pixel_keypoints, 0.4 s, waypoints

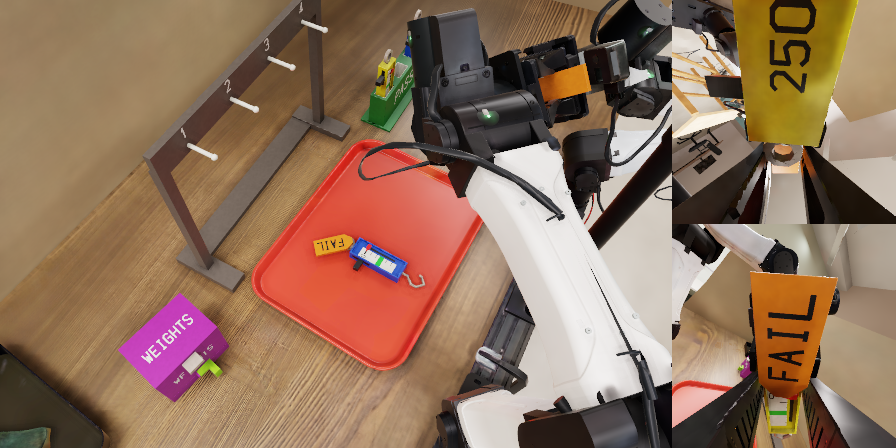R 216 -150 587, -78 38 -49, -30 -92 -25, 36. L 241 -155 562, 78 -34 52, -30 -94 -16, 29. Camera 794, 0 -51 -86

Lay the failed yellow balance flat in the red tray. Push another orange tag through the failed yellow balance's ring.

R732278501680339502672283507 L646335491711273486718324485
